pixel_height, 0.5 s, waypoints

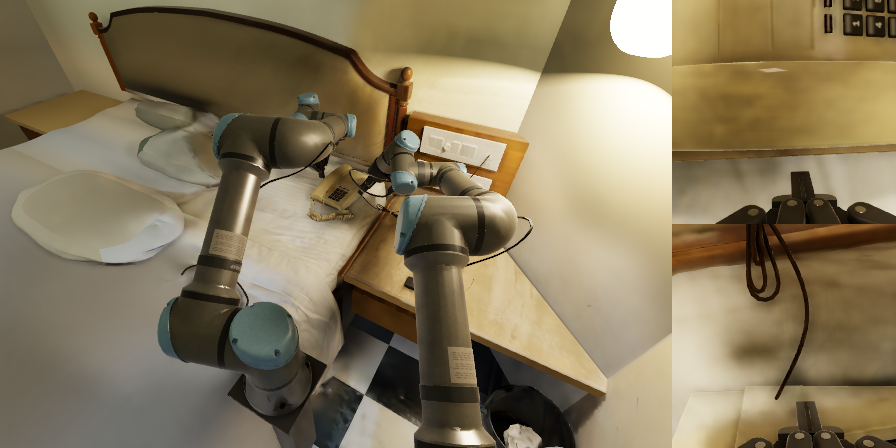R 98 759 1009, -41 87 28, -58 -1 -82, 0. L -60 761 1124, 14 99 -9, -58 0 -81, 0. Camera 1044, 0 68 74, 100 0 0

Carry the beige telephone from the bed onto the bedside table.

R361194275500500500500 L322178272500500500499
